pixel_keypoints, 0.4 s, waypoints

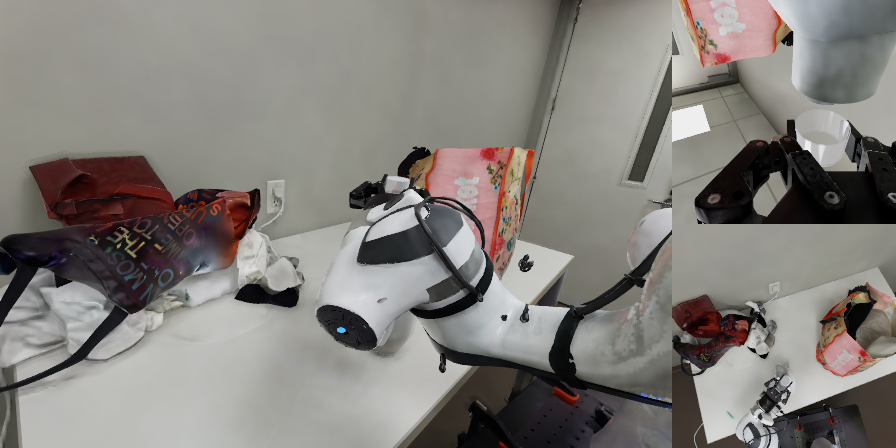R 115 -76 600, 31 -53 79, -95 -16 27, 46. Camera 440, 7 -95 -32

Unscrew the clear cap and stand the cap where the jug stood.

R549488503568440512555438494
